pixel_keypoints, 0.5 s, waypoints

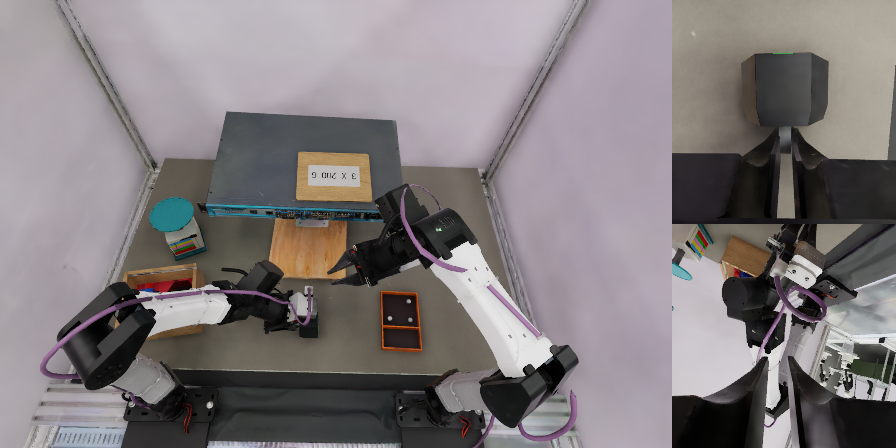R 4 100 727, -60 39 70, 35 91 -20, 17. L -107 257 954, 66 43 61, 0 82 -58, 9. Camera 964, 3 -57 -82

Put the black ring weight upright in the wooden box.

R544547500498561501507592499 L419628492456663486457633500
